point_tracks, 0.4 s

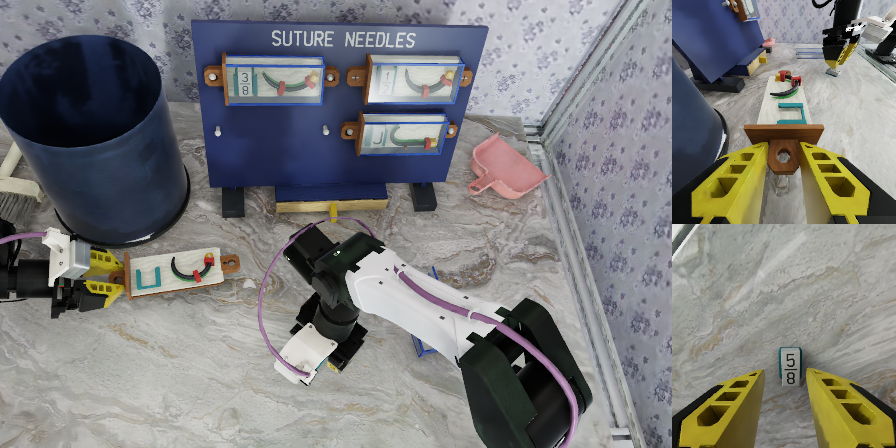R -23 198 821, -21 64 74, -80 -55 25, 39. L -342 86 826, 87 5 49, 22 84 -49, 28. Camera 841, 11 -51 -85
0: (337.8, 311.4, 0.733)
1: (336.3, 363.6, 0.813)
2: (305.9, 340.2, 0.828)
10: (27.4, 279.1, 0.767)
11: (116.8, 293.1, 0.814)
12: (116.1, 265.5, 0.837)

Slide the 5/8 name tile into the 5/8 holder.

0: (336.1, 313.5, 0.747)
1: (333.9, 363.4, 0.829)
2: (303.9, 340.4, 0.843)
10: (27.4, 279.0, 0.767)
11: (116.7, 288.7, 0.817)
12: (116.2, 269.4, 0.834)
